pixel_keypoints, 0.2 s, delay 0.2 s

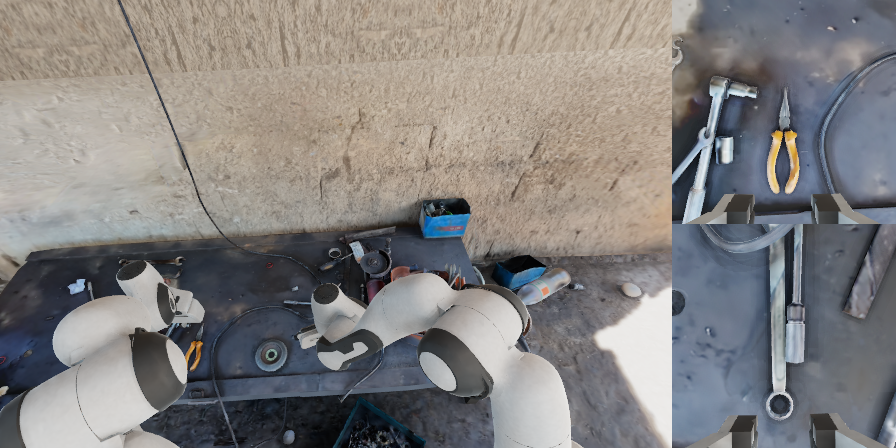R -14 373 1101, 4 67 74, 94 -28 20, 27. L -488 304 1033, 3 68 73, 100 -2 -2, 29. Camera 1133, -3 -68 -73

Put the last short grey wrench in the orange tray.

R493652533490680531500674529 L325619500348648500334649500
